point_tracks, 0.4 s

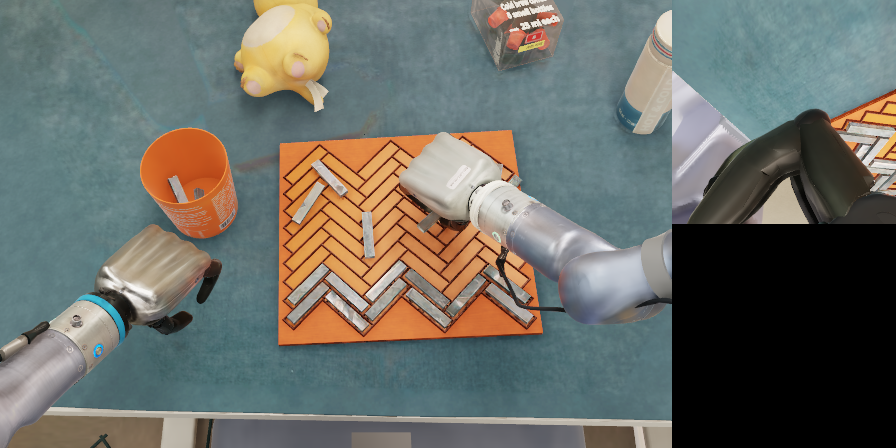R 124 -12 909, -11 60 79, -74 -58 34, 11, tips -28 99 101, -50 116 127, -52 80 88, -62 79 67, -76 79 55. L -158 94 830, 34 57 74, 56 -76 33, 17, tips 16 97 108, 39 118 132, 41 76 89, 54 80 72, 68 78 57. Camera 862, -6 -44 -90
0: (461.0, 147.1, 0.814)
1: (447.6, 221.8, 0.903)
2: (427.7, 207.2, 0.914)
3: (-0.028, 0.099, 0.101)
4: (-0.050, 0.116, 0.127)
5: (-0.052, 0.080, 0.088)
6: (-0.062, 0.079, 0.067)
7: (-0.076, 0.079, 0.055)
10: (136.5, 249.4, 0.741)
11: (204.7, 295.4, 0.836)
12: (184.4, 321.7, 0.824)
13: (0.016, 0.097, 0.108)
14: (0.039, 0.118, 0.132)
15: (0.041, 0.076, 0.089)
16: (0.054, 0.080, 0.072)
17: (0.068, 0.078, 0.057)

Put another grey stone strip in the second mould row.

0: (486.0, 193.3, 0.797)
1: (467.4, 261.7, 0.888)
2: (453.6, 252.3, 0.895)
10: (136.4, 249.2, 0.741)
11: (206.1, 293.5, 0.837)
12: (182.9, 323.4, 0.823)
13: (0.016, 0.097, 0.107)
14: (0.039, 0.118, 0.131)
